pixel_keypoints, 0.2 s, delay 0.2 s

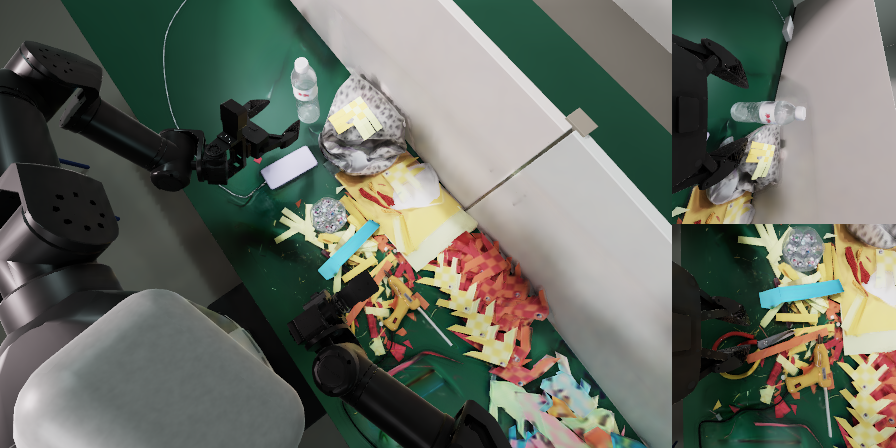R -4 207 868, 14 14 98, 57 80 -19, 36. L -128 -294 896, 54 -66 52, 82 55 -14, 92. Camera 940, 0 -24 -97

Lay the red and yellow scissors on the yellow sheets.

R489636499492614498504639500 L420367500467346501434315500
